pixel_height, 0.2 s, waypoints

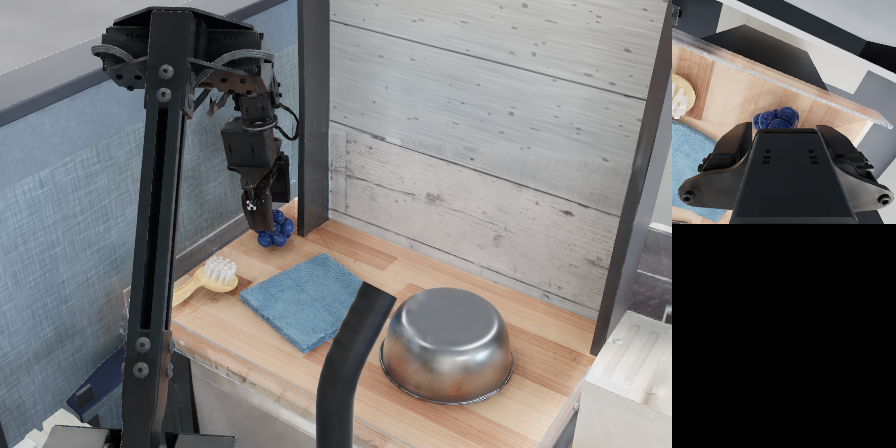R -69 479 756, 11 99 -1, 22 -1 98, 50. Camera 522, 0 55 83, 100 0 0

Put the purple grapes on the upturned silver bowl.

R271214034498501500501
